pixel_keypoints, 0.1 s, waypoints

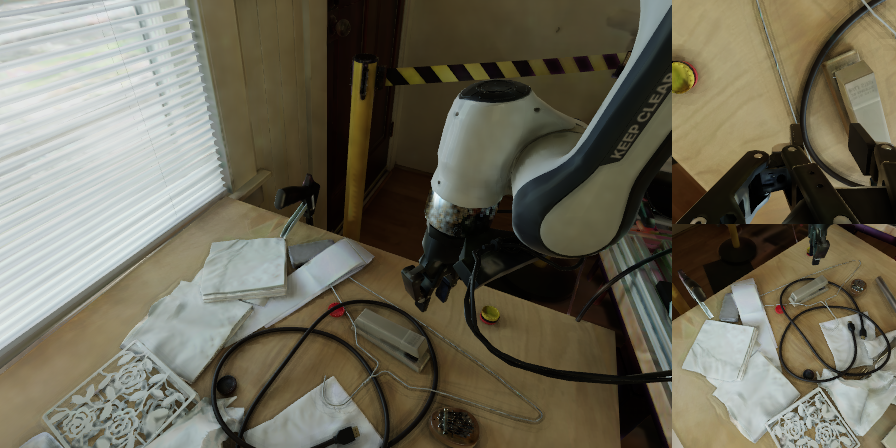R 156 122 632, -4 77 64, -87 28 -40, 40. Camera 600, 1 -77 -64

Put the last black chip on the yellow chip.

R579538479585609481552631482
